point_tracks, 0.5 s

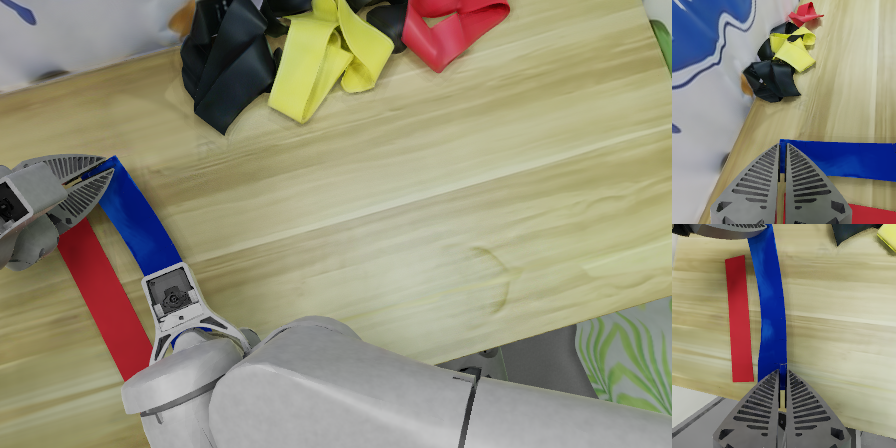R -138 140 667, -18 9 98, 90 -38 20, 8. L -280 -62 700, 28 -40 87, 53 82 20, 8. Base. Camera 763, 0 -15 -99
0: (210.1, 365.0, 0.550)
1: (200.8, 354.6, 0.664)
2: (224.4, 344.1, 0.670)
10: (21.9, 209.2, 0.595)
11: (104.8, 180.7, 0.702)
12: (90.3, 160.8, 0.697)
base: (0.000, 0.000, 0.000)

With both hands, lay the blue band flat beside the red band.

0: (219.3, 368.0, 0.581)
1: (212.0, 356.1, 0.697)
2: (228.1, 349.0, 0.701)
10: (34.0, 211.3, 0.627)
11: (109.6, 181.4, 0.734)
12: (99.8, 167.6, 0.730)
